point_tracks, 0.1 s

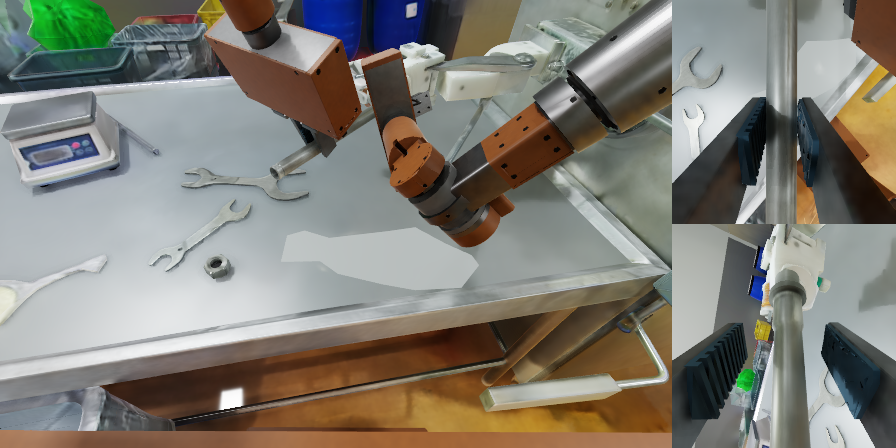R 82 -193 513, 5 -52 85, 33 82 47, 48. L -23 -115 442, 28 39 88, 75 48 -45, 19. Base. Camera 567, 0 -68 -73
0: (394.9, 121.7, 0.411)
1: (381.4, 81.5, 0.497)
2: (392.1, 124.0, 0.530)
10: (282.5, 70.3, 0.337)
11: (329.7, 146.2, 0.434)
12: (309.1, 136.0, 0.451)
base: (0.000, 0.000, 0.000)

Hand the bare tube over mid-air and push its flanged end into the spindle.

0: (393.3, 122.0, 0.412)
1: (380.3, 82.0, 0.499)
2: (391.0, 124.2, 0.531)
10: (282.4, 70.3, 0.337)
11: (324.5, 143.7, 0.438)
12: (313.9, 138.5, 0.447)
